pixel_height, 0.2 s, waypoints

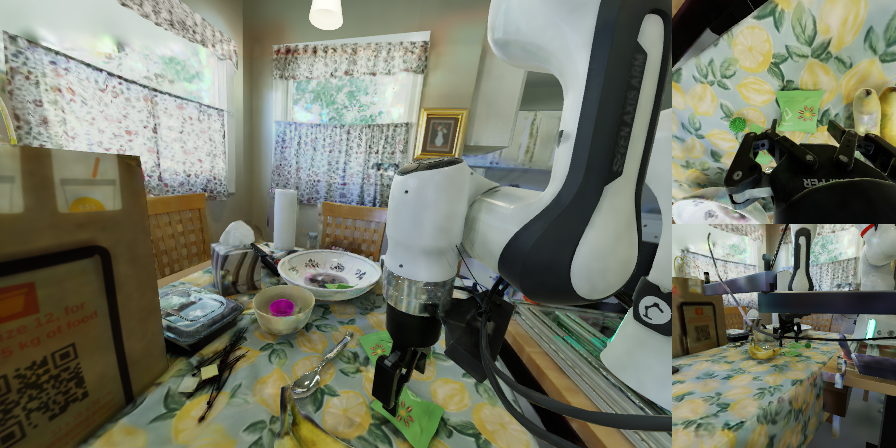R 134 322 307, 8 99 9, -68 13 -72, 88. Camera 370, 2 21 98, 100 -8 0

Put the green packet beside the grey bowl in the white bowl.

R405392043
